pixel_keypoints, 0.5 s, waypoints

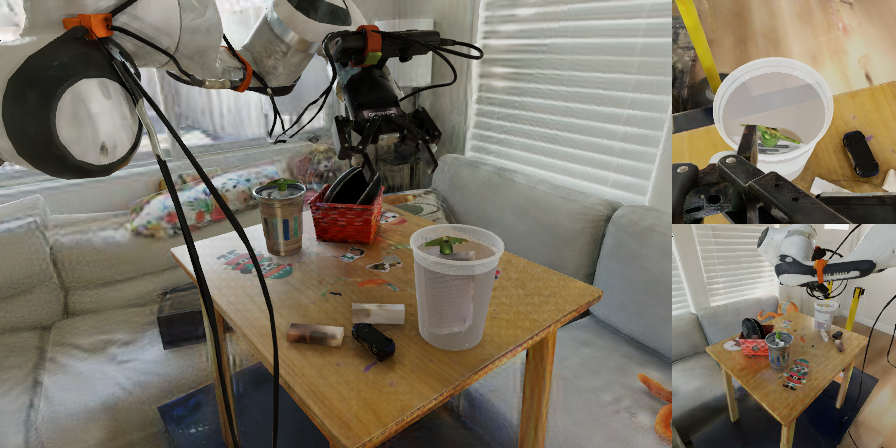R 91 -66 609, 29 84 -45, -94 17 -29, 88. Camera 391, -3 -92 -39

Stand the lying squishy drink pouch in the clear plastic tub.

R540325508604413502532427502
